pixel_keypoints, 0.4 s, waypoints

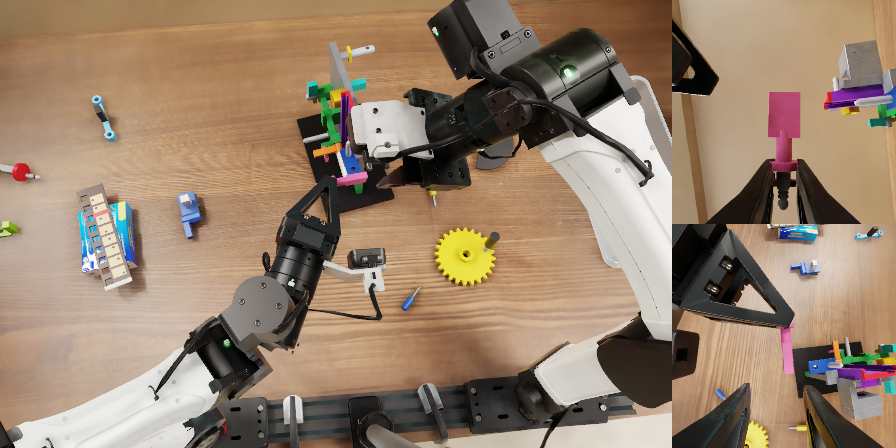R 56 -64 630, -58 25 78, -15 -97 21, 34. L -11 -43 673, 33 -90 29, -12 26 96, 15. Camera 891, -1 -37 -93

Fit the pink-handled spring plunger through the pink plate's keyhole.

R628355500553447501545386499 L465577483505442463507435482
